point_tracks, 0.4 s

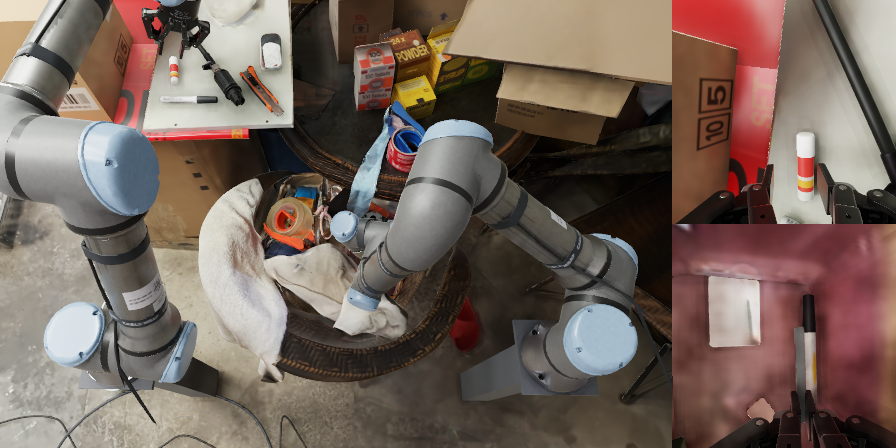R 148 120 1460, 42 38 83, 86 13 -49, 8. L -367 -385 1086, -41 46 79, 90 5 44, 41. Camera 1137, -1 -40 -92
0: (371.2, 250.7, 1.360)
1: (381.3, 263.3, 1.466)
2: (389.9, 264.9, 1.453)
10: (179.6, 6.9, 0.991)
11: (185.1, 53.3, 1.099)
12: (156.6, 47.7, 1.073)

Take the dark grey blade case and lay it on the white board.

0: (370.8, 249.6, 1.347)
1: (381.2, 262.5, 1.452)
2: (387.4, 263.6, 1.443)
10: (179.7, 6.9, 0.992)
11: (185.0, 53.3, 1.099)
12: (156.8, 47.7, 1.073)
